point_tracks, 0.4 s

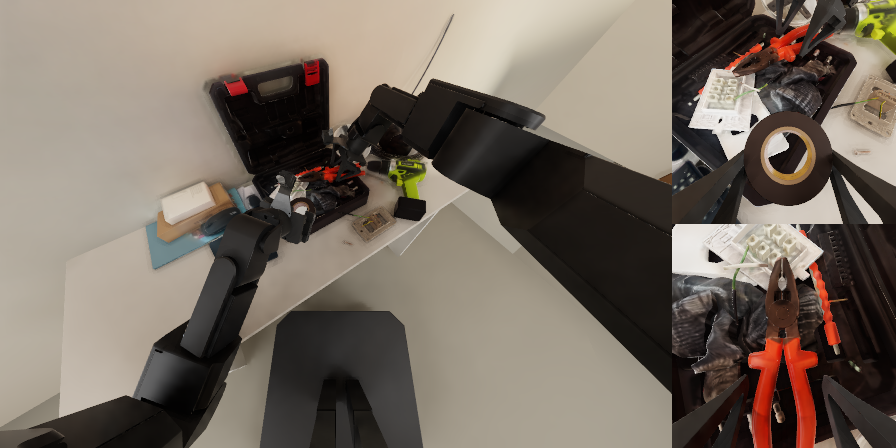R 1 -171 600, -55 53 65, -25 -85 47, 66. L -91 -26 470, 29 -27 92, 92 33 -19, 71. Base. Camera 502, 0 -50 -87
0: (360.2, 139.7, 0.522)
1: (339.9, 180.4, 0.579)
2: (333.1, 161.2, 0.620)
10: (270.4, 226.9, 0.360)
11: (315.9, 219.4, 0.462)
12: (283.8, 207.7, 0.479)
base: (0.000, 0.000, 0.000)

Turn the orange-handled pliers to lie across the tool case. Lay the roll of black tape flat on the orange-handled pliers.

0: (369.2, 133.7, 0.505)
1: (347.8, 176.7, 0.561)
2: (340.5, 157.2, 0.605)
10: (270.3, 227.0, 0.360)
11: (308.5, 216.8, 0.466)
12: (290.7, 210.3, 0.475)
base: (0.000, 0.000, 0.001)
